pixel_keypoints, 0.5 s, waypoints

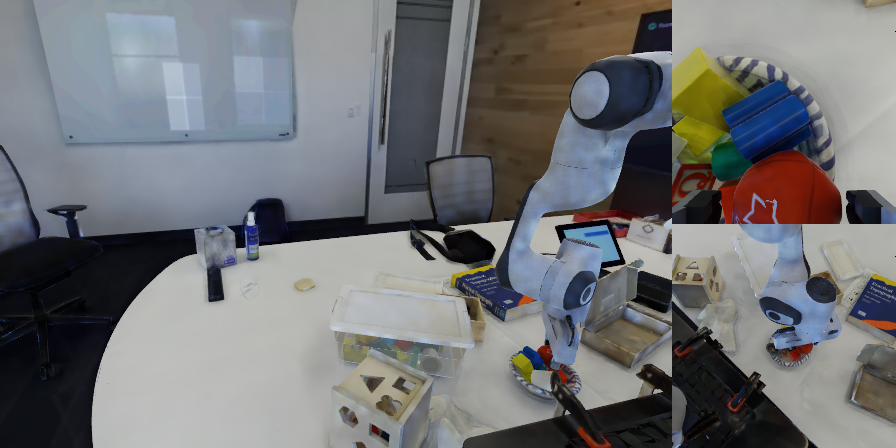R 518 309 913, -6 95 31, 34 -27 90, 70. Camera 660, 2 -94 -35

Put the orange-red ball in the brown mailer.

R725630509716710517710683500
